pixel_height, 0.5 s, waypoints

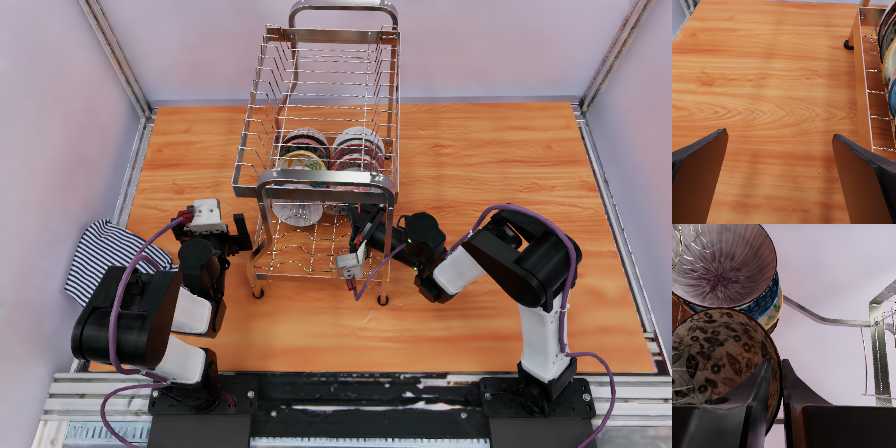R -2 815 537, -85 1 52, -4 -100 -5, 7. L -266 862 525, -8 12 99, 100 1 8, 87. Camera 962, -2 86 51, 100 3 0

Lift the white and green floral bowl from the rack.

R347199172514494502493 L219220100
